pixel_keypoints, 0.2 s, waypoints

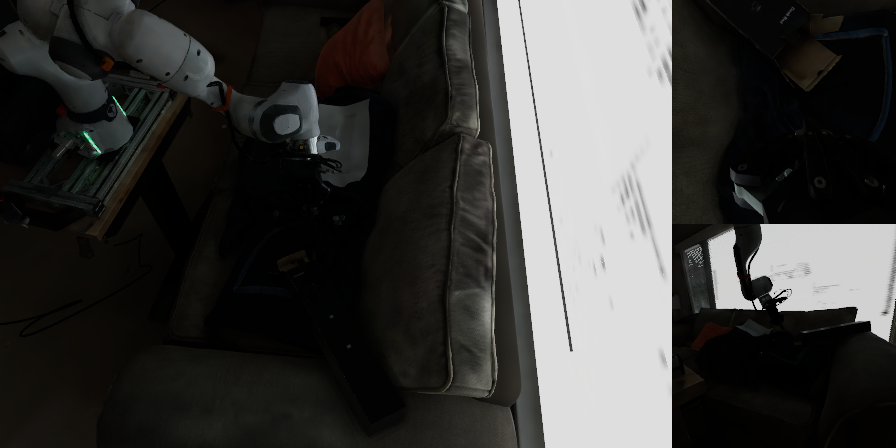R -67 -24 1299, 7 90 43, -92 -11 38, 1. Camera 1269, 0 -54 -84

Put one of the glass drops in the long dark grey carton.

R481429503488485521485482521
